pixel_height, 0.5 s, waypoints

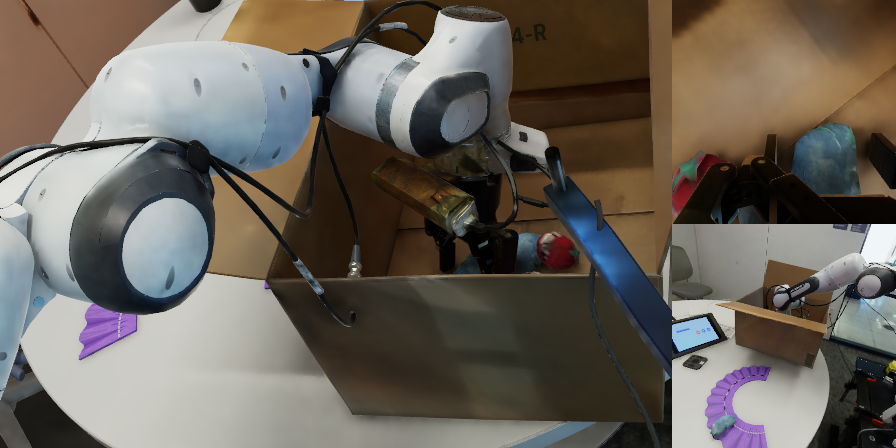R -153 852 717, -29 93 -24, -62 1 79, 71. Camera 871, -26 67 69, 93 36 0

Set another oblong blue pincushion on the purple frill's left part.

R471278014502500498429
